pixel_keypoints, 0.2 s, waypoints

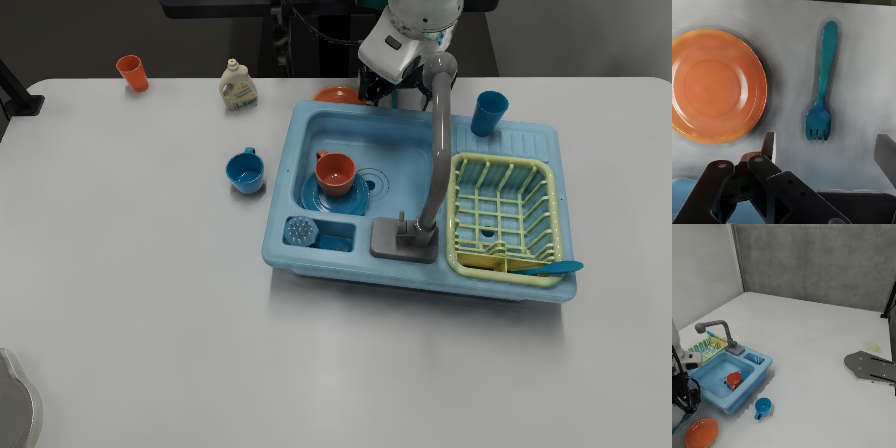R 103 -193 712, -1 31 95, 100 -5 3, 78. Camera 590, 0 -46 -89

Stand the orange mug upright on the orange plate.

R565159356522273370581251384
